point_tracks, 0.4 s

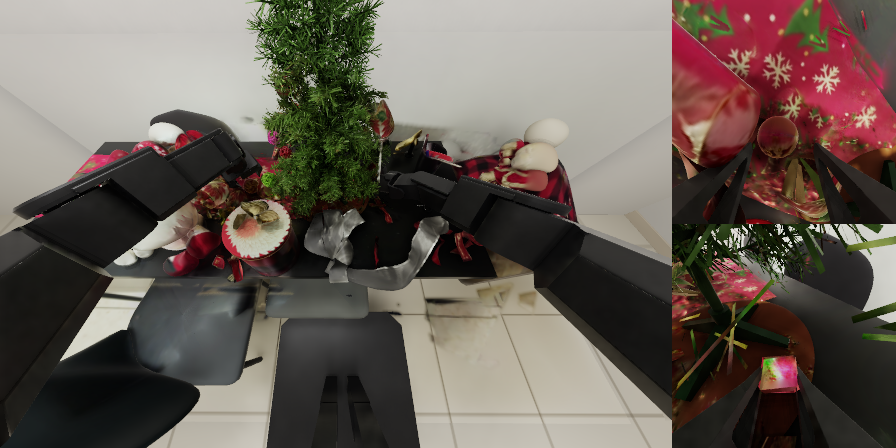R 88 -166 703, -74 -28 61, 59 -70 40, 35. L -307 -156 660, -6 26 96, 77 -61 21, 69. Base. Camera 559, 0 -49 -87
0: (388.8, 184.2, 0.630)
1: (355.5, 184.0, 0.692)
2: (363.4, 175.2, 0.714)
10: (232.7, 159.4, 0.545)
11: (259.4, 172.6, 0.670)
12: (237.5, 186.7, 0.651)
base: (0.000, 0.000, 0.000)

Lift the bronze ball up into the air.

0: (385.8, 183.1, 0.634)
1: (353.4, 182.6, 0.698)
2: (360.6, 174.6, 0.718)
10: (233.6, 163.3, 0.557)
11: (259.7, 175.6, 0.683)
12: (237.9, 189.6, 0.663)
